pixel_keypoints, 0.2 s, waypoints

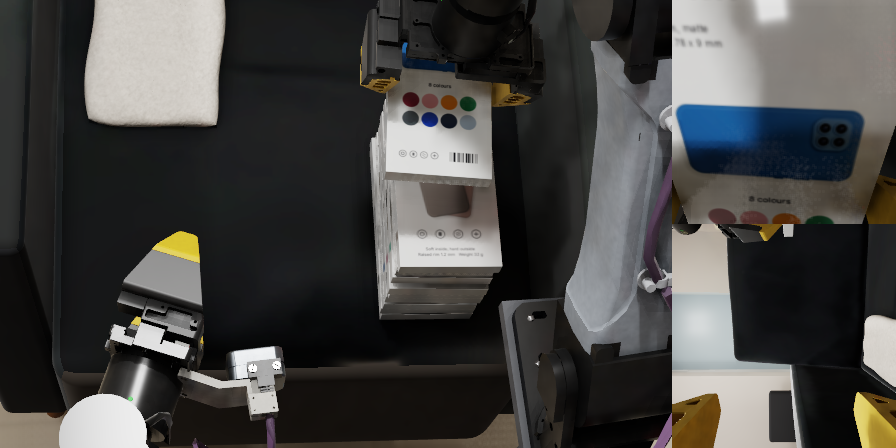R -114 32 1070, 28 -87 40, -9 39 91, 67. L 86 -114 1145, -17 42 89, 99 10 14, 85. Camera 1229, 10 -38 -92

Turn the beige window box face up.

R298780500350529498352595502 L606159487625293489513255492
